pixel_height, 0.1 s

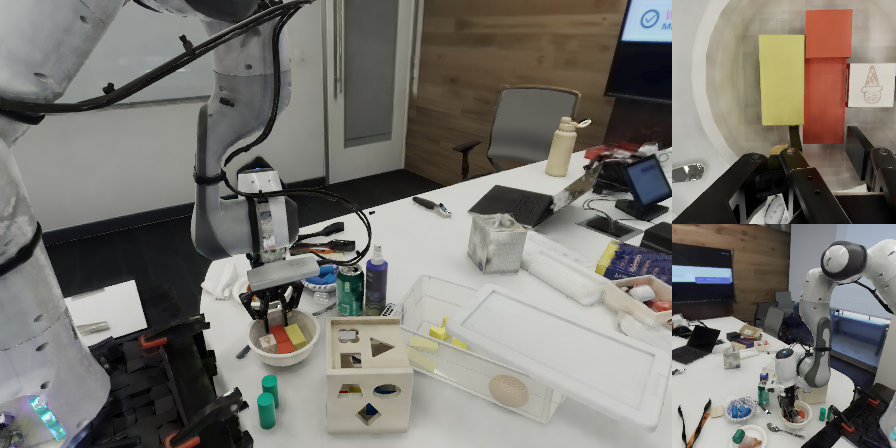R -135 592 708, 5 99 -10, -91 1 -42, 38. Camera 636, 0 44 90, 100 1 0

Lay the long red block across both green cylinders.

R276324044500500500462
